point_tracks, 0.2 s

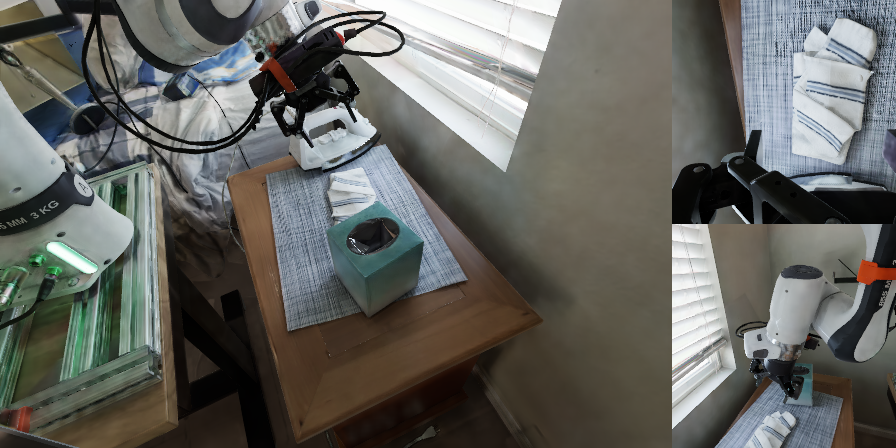R -5 -169 609, 45 59 67, -87 46 18, 87. Camera 531, -13 -66 -74
0: (299.8, 75.5, 0.529)
1: (358.7, 118.7, 0.600)
2: (308.8, 147.7, 0.619)

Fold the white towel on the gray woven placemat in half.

0: (301.1, 74.3, 0.529)
1: (360.3, 117.6, 0.599)
2: (310.0, 146.7, 0.619)
